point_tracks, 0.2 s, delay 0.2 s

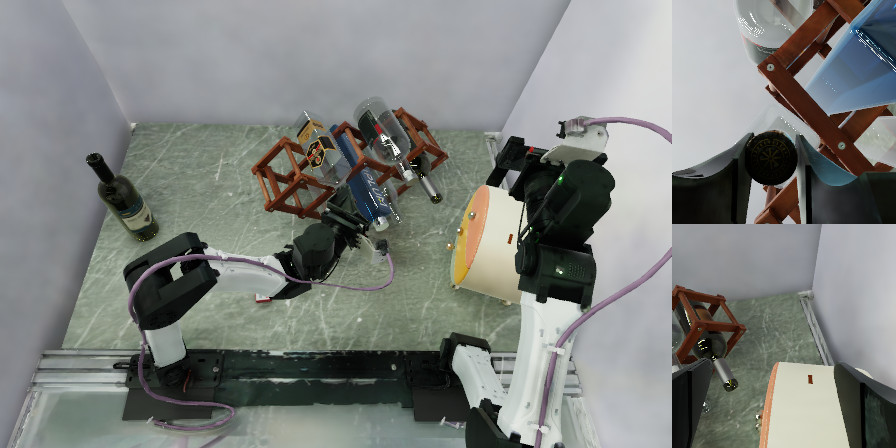R 332 -107 696, 21 -77 61, 98 21 -8, 87. L 25 -63 893, 53 -71 46, -2 53 85, 28. Camera 947, 4 -52 -85
0: (535.5, 214.3, 0.624)
1: (498.2, 155.6, 0.700)
2: (561.0, 167.8, 0.692)
10: (317.8, 235.0, 0.837)
11: (347.0, 201.7, 0.913)
12: (348.0, 188.7, 0.873)

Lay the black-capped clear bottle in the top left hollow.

0: (535.4, 214.2, 0.624)
1: (498.3, 155.5, 0.700)
2: (561.1, 167.8, 0.692)
10: (316.1, 238.9, 0.853)
11: (345.1, 204.2, 0.922)
12: (346.0, 198.9, 0.905)
